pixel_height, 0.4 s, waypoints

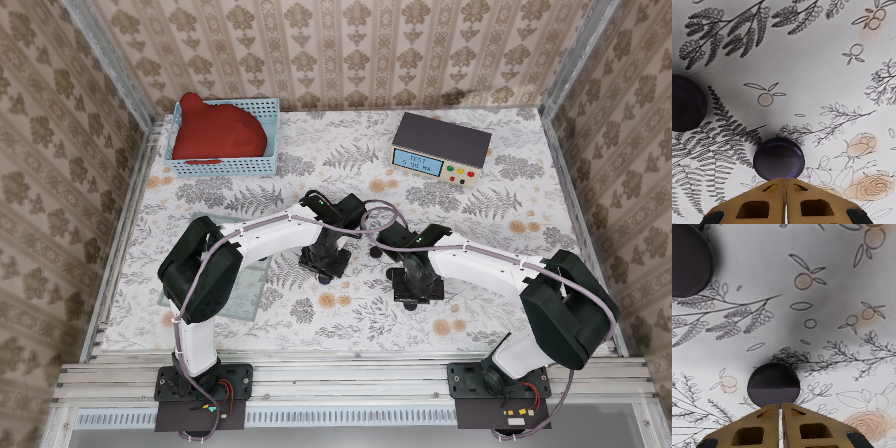R 137 906 323, 1 100 -1, 100 -1 -7, 0. L -55 906 387, -1 100 0, 91 1 -41, 0. Camera 944, -3 87 49, 100 4 0

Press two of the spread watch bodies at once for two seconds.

R410301030500499500500 L325273030499500501500
